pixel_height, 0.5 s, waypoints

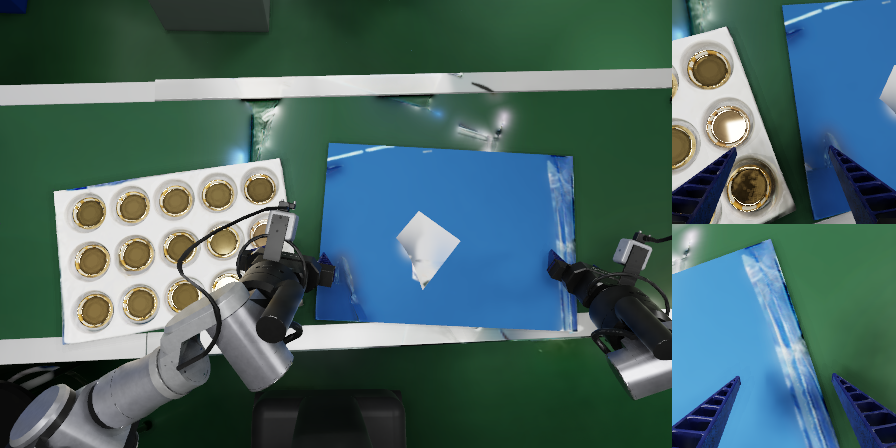R 493 822 78, 11 78 61, 94 11 -31, 92. L -49 773 89, 18 85 50, 98 -10 -19, 94. Camera 877, 3 98 18, 100 -3 0

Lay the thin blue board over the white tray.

R566258021497501501499 L336251038495485500495
